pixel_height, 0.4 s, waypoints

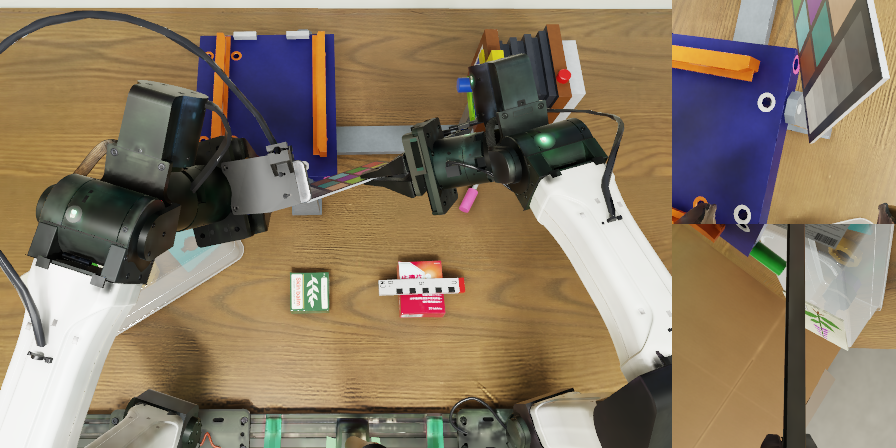R 49 633 280, -86 51 5, 28 53 -80, 3. L -85 590 249, 42 80 44, 22 38 -90, 46. Camera 890, 1 94 33, 100 -1 0

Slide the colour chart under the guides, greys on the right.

R362164263480506502497 L259186300500500500501
